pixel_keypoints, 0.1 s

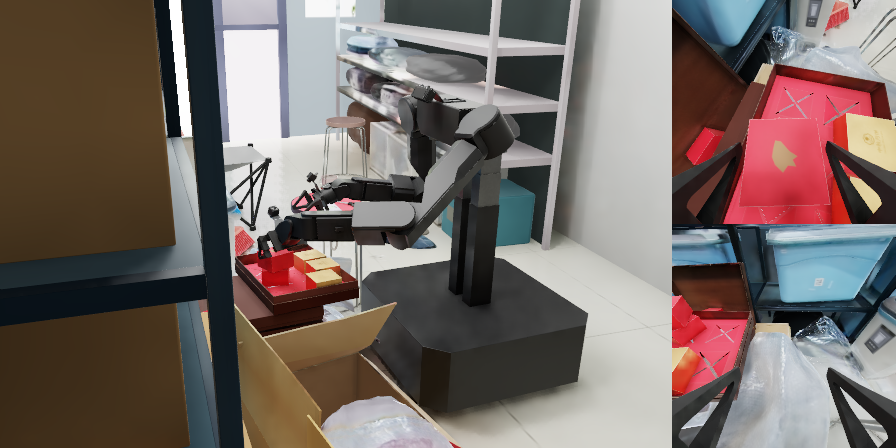R -128 -47 2224, -86 48 -17, -35 -31 89, 99. L -185 84 1902, -45 50 74, 77 -20 60, 99. Camera 829, 0 -94 -34

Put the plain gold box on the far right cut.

R493455494471489492459474491 L453504495455526497420540494
